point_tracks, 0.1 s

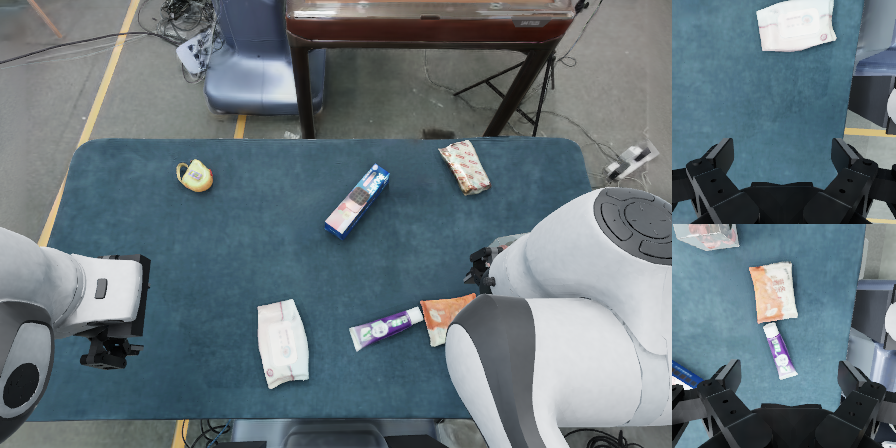R 216 132 565, -2 41 91, 3 91 -41, 85. L -297 139 554, 2 36 93, 8 93 -36, 85. Camera 874, 0 -39 -92
0: (512.2, 291.2, 0.456)
1: (470.3, 276.8, 0.586)
2: (482.6, 345.7, 0.544)
10: (86.8, 303.5, 0.442)
11: (134.6, 353.1, 0.535)
12: (142.9, 282.0, 0.573)

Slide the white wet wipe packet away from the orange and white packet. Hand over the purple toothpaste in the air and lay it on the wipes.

0: (508.6, 291.6, 0.467)
1: (467.9, 286.5, 0.591)
2: (477.1, 334.7, 0.561)
10: (98.0, 304.5, 0.449)
11: (144.1, 347.9, 0.545)
12: (150.1, 287.8, 0.578)
